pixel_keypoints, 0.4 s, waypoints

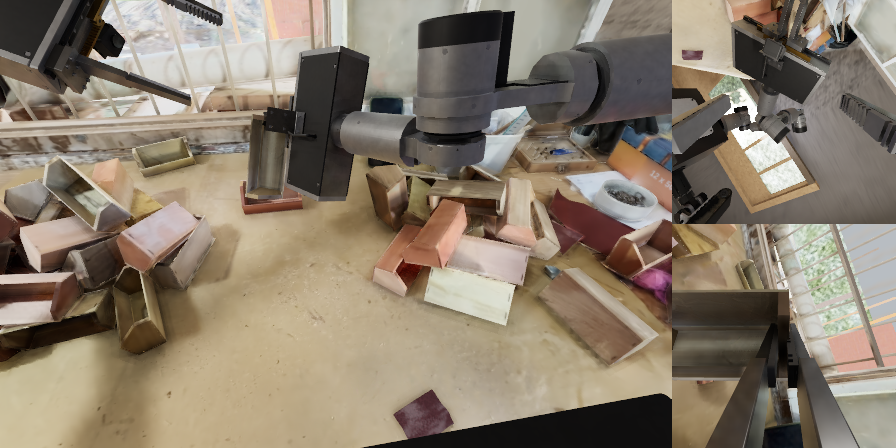R -98 -156 478, -61 -31 73, 15 -95 -27, 6. L -144 -172 324, 92 29 25, 24 -95 21, 91. Base. Head -9 43. Camera 446, -1 -73 -68

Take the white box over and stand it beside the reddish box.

R473384617445394624452380642 L224164500377178501339321499 B500500500 E500500
